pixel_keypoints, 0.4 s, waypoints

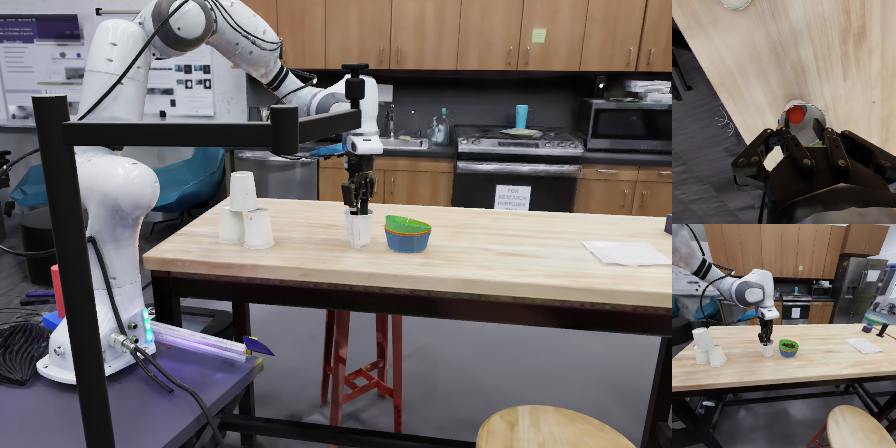R 59 -25 1421, 0 95 30, 52 -25 82, 46. Camera 481, 0 -96 -29

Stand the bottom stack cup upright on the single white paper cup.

R523424502515497500529487504
